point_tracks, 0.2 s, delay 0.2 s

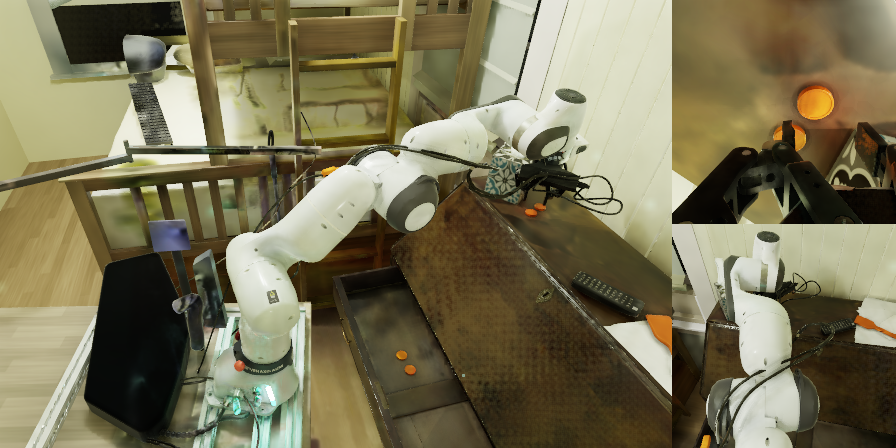R 565 -72 1271, 11 64 76, -91 -25 33, 49. Camera 1015, 0 -80 -60
0: (545.7, 167.8, 1.179)
1: (548.0, 201.6, 1.259)
2: (522.3, 196.0, 1.282)

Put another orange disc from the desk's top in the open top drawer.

0: (545.2, 168.7, 1.179)
1: (547.5, 202.4, 1.259)
2: (522.0, 196.9, 1.282)
